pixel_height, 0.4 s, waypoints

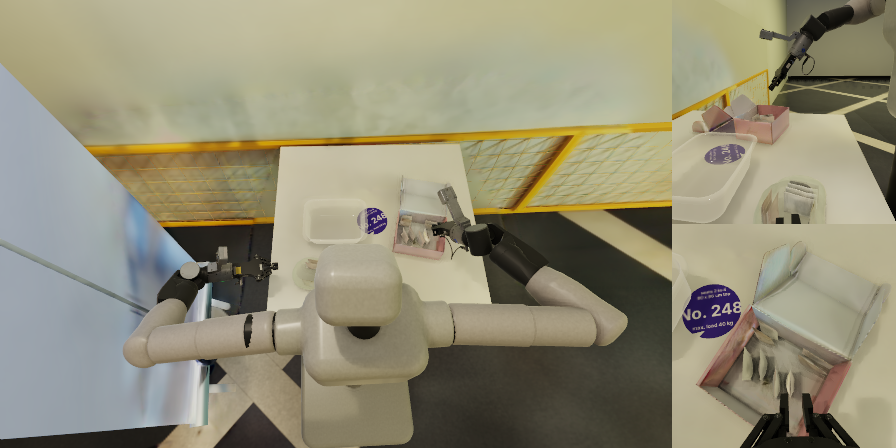R 322 1121 564, -19 81 56, 95 0 32, 12. L -228 1148 432, 97 18 18, 18 0 -98, 7. Camera 1290, -2 89 46, 100 2 0

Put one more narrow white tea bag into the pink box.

done
